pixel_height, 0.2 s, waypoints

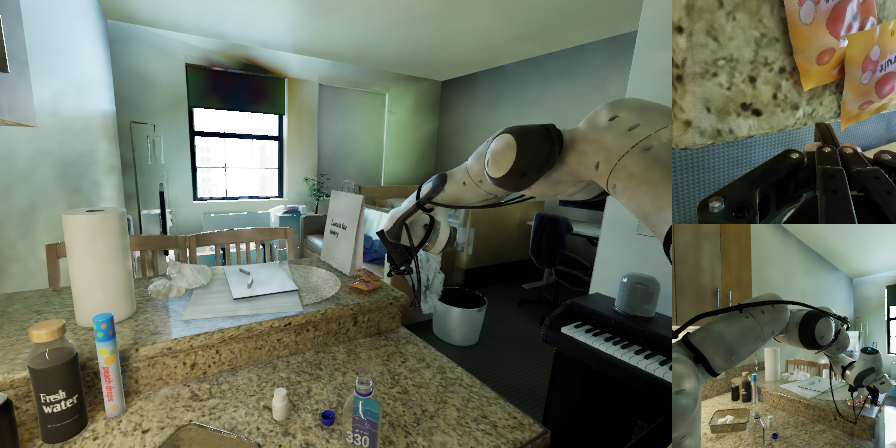R 198 380 1069, -29 84 46, -45 -54 71, 0. Camera 539, 1 19 98, 100 -3 0

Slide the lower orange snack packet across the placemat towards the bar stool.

R391275155500498499499
